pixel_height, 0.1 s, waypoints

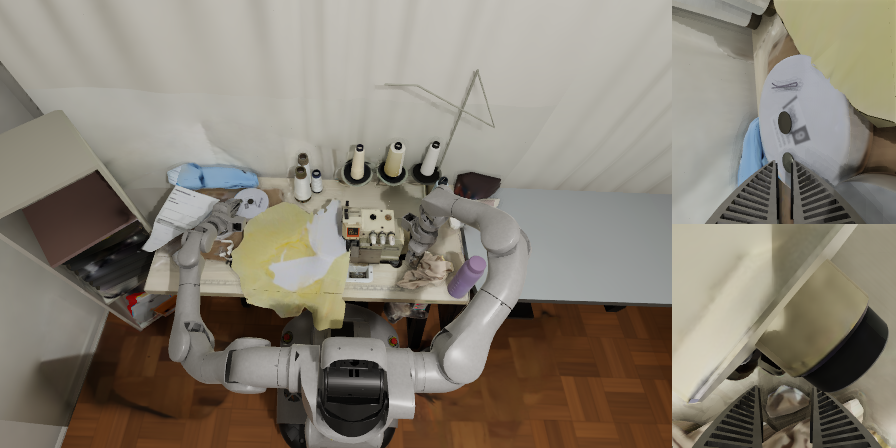R 328 1300 647, 0 100 0, 78 0 62, 49. L -373 1260 868, 14 54 83, -10 84 -54, 12. Camera 1324, 2 85 52, 100 -2 0

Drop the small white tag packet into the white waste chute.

R414259021499499500501 L235206076499500500499
